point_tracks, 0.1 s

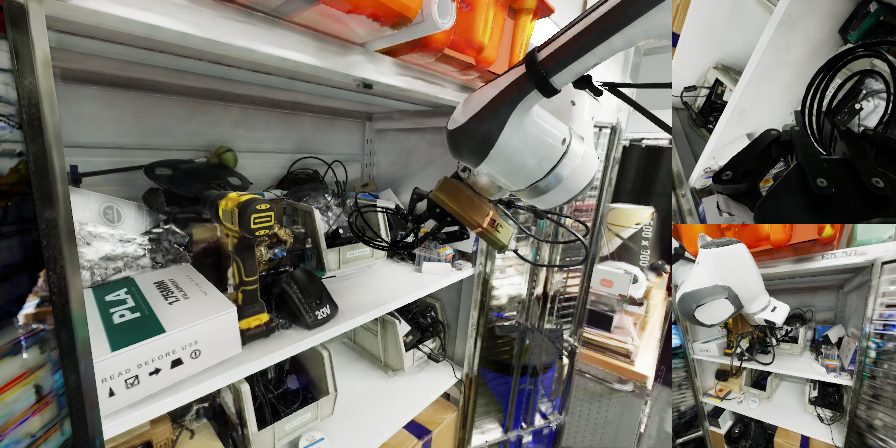R 155 26 650, -47 58 67, -79 -62 -1, 25. Camera 286, 3 -98 -21
0: (457.3, 199.0, 0.570)
1: (423.0, 244.2, 0.650)
2: (405.3, 230.3, 0.650)

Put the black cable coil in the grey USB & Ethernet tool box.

0: (455.8, 195.2, 0.580)
1: (417.2, 235.8, 0.661)
2: (409.4, 229.7, 0.661)
